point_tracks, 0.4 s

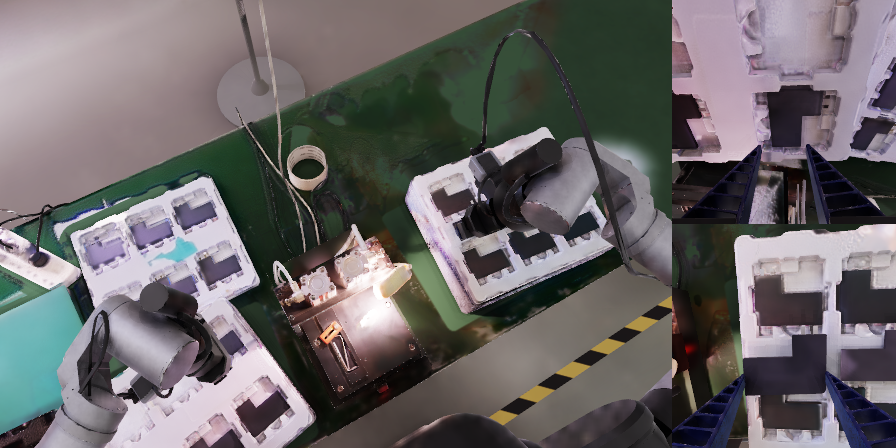R 265 0 906, -17 13 98, 92 -34 21, 79. L -204 216 845, 7 31 95, -62 -73 28, 47. Camera 997, 0 -35 -94
0: (510.6, 214.7, 0.789)
1: (454.1, 233.2, 0.896)
2: (499.4, 215.4, 0.917)
10: (196.0, 342.2, 0.731)
11: (209.1, 332.2, 0.855)
12: (230.3, 362.7, 0.836)

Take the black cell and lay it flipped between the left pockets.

0: (504.5, 217.1, 0.796)
1: (455.5, 233.4, 0.908)
2: (496.5, 216.7, 0.920)
10: (200.8, 340.2, 0.743)
11: (208.3, 333.4, 0.864)
12: (229.6, 363.0, 0.847)
